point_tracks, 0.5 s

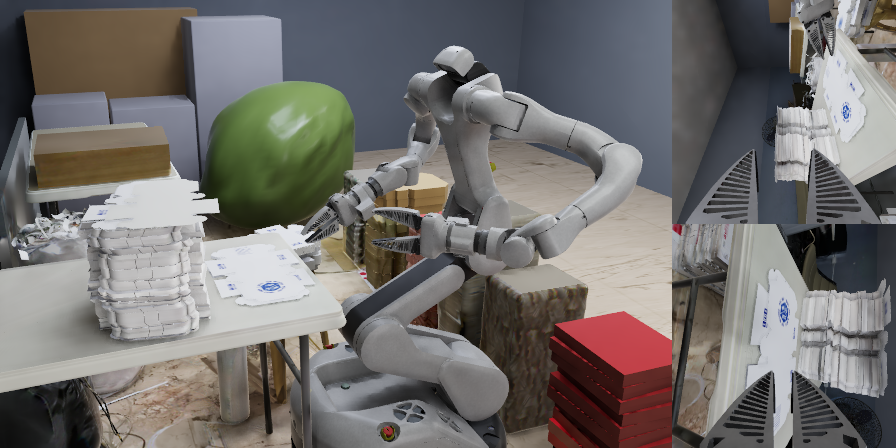R -83 35 2030, -77 56 -32, -35 -78 -52, 22. L 102 7 1655, -91 -13 39, 1 94 34, 69. Camera 814, 0 -94 -34
0: (339.1, 213.3, 2.068)
1: (310.6, 241.2, 2.041)
2: (305.3, 230.2, 2.019)
10: (426.4, 233.8, 1.609)
11: (378.0, 244.1, 1.670)
12: (378.6, 209.3, 1.640)

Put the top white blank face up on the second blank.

0: (306.0, 184.1, 2.005)
1: (276.7, 210.3, 1.957)
2: (272.6, 197.1, 1.934)
10: (426.4, 233.8, 1.609)
11: (378.0, 244.4, 1.670)
12: (378.5, 209.1, 1.640)
